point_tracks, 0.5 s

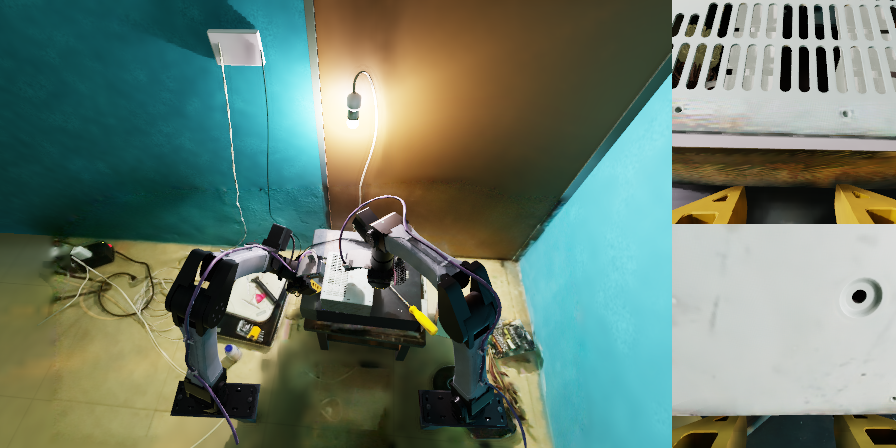R 122 149 996, 3 57 82, 15 -82 56, 34. L -48 170 1031, 80 41 45, -10 82 -56, 34. Camera 999, 1 -55 -83
0: (382.4, 255.9, 0.897)
1: (378.3, 285.2, 0.981)
2: (379.8, 268.2, 1.011)
10: (284.4, 267.5, 0.977)
11: (318.4, 290.3, 1.016)
12: (320.8, 273.6, 1.046)

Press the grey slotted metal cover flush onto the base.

0: (413.5, 256.7, 0.878)
1: (394.7, 284.8, 0.961)
2: (395.5, 267.2, 0.991)
10: (261.5, 254.6, 0.929)
11: (298.4, 279.3, 0.965)
12: (301.7, 262.2, 0.995)
